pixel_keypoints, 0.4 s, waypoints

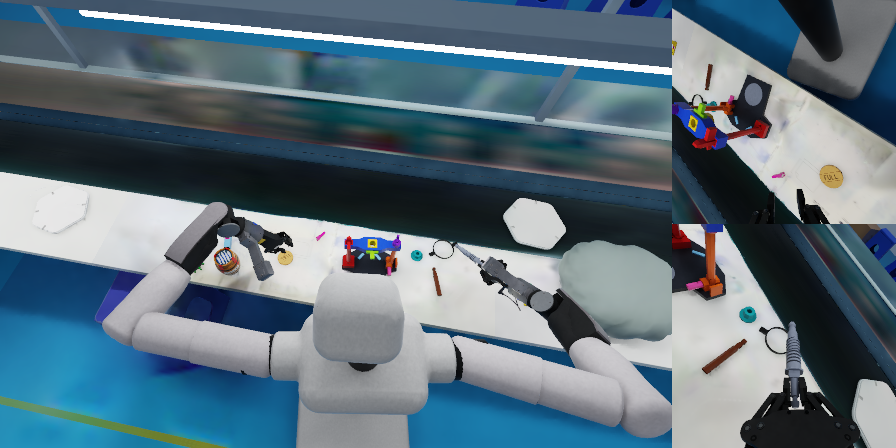R 486 135 1184, -30 -33 90, 63 -77 -7, 10. L -162 75 1160, 50 31 81, -79 55 28, 27. Camera 1297, -2 -47 -88

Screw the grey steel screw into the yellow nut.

R668547462637537466639528467 L426519500444541501457528499
